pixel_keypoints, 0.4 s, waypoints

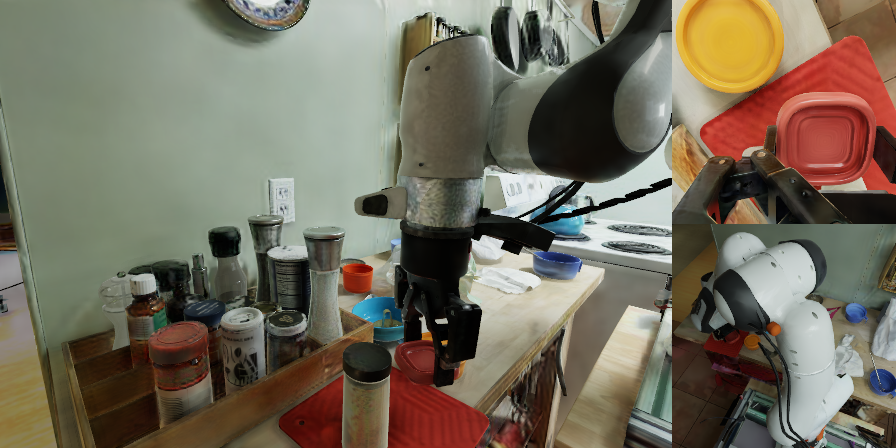R 108 163 388, -1 98 19, 24 19 -95, 69. Camera 303, 1 -98 -19

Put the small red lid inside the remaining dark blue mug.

R575448766568554704568571832
